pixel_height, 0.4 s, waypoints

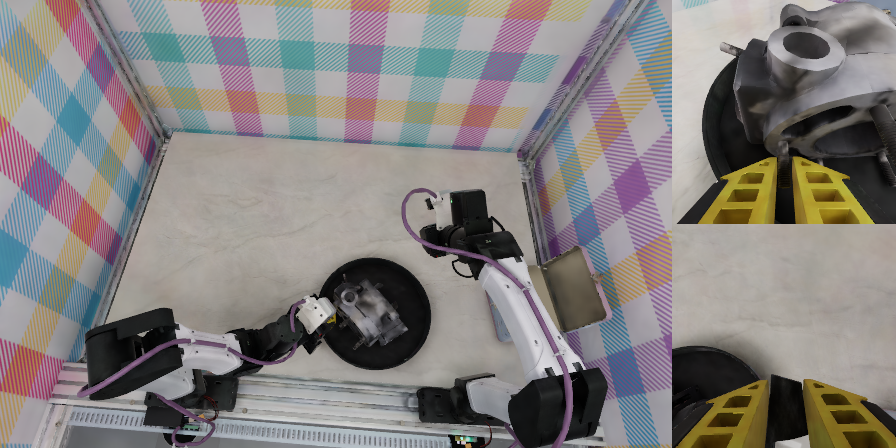R 230 801 415, -15 82 55, 96 0 27, 21. L -4 932 271, 70 46 55, 62 0 -79, 8. Camera 1000, 1 88 48, 100 -1 0

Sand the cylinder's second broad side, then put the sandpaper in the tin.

R415245234516483502495 L329314068500500500495
